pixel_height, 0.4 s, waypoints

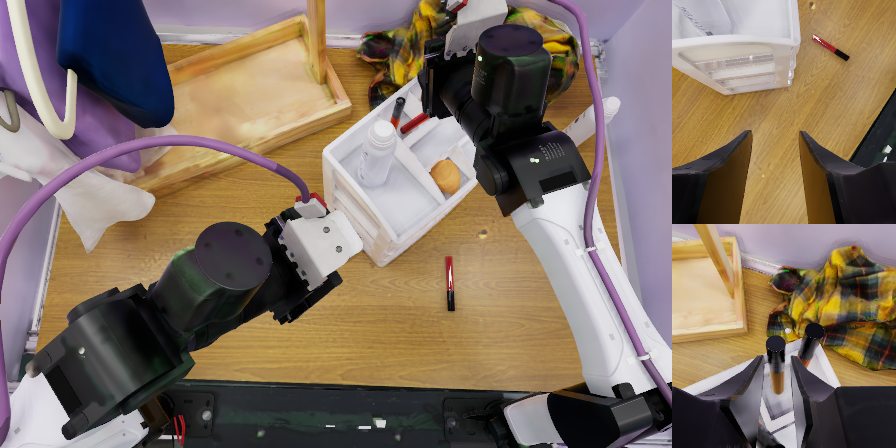R 139 537 357, -25 42 87, 96 -3 29, 21. L -16 514 83, 68 58 44, 54 0 -84, 39. Camera 826, 1 97 24, 100 -1 0

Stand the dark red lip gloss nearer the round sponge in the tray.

R432073291502501499499 L319261311500500500499
